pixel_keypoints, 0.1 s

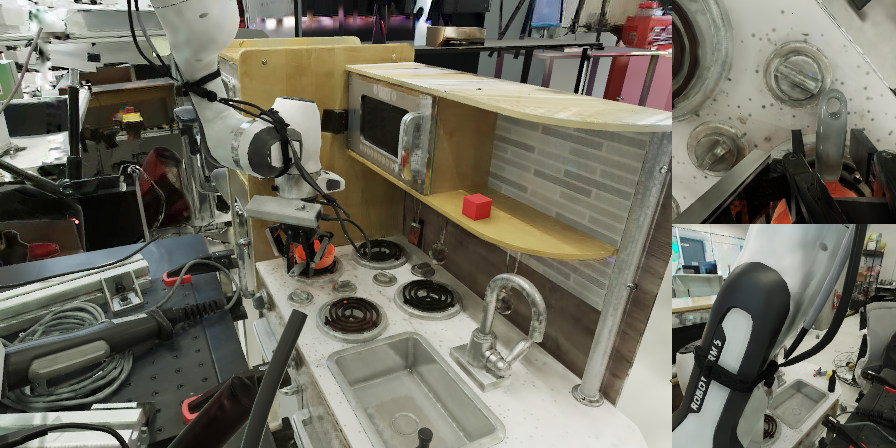R -74 94 966, -1 92 38, -94 -14 31, 39. Camera 534, 0 -91 -42

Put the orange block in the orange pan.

R462484499476568501453562499
